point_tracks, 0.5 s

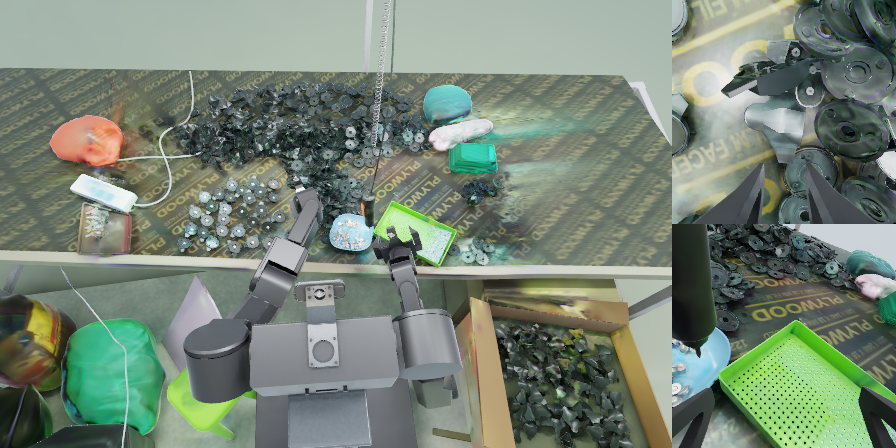R 187 31 1330, -4 -63 77, 94 -28 -18, 99. L -106 -42 1454, -9 22 97, 93 -33 16, 27. Camera 1278, -2 -49 -87
0: (400.4, 259.6, 1.237)
1: (376.6, 238.7, 1.341)
2: (412.4, 228.3, 1.319)
10: (306.4, 202.9, 1.338)
11: (312.0, 209.9, 1.458)
12: (299.4, 214.3, 1.451)

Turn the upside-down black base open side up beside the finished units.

0: (400.4, 260.3, 1.239)
1: (376.6, 239.4, 1.343)
2: (412.4, 229.0, 1.322)
10: (306.3, 204.4, 1.349)
11: (311.3, 211.1, 1.470)
12: (298.5, 215.5, 1.461)
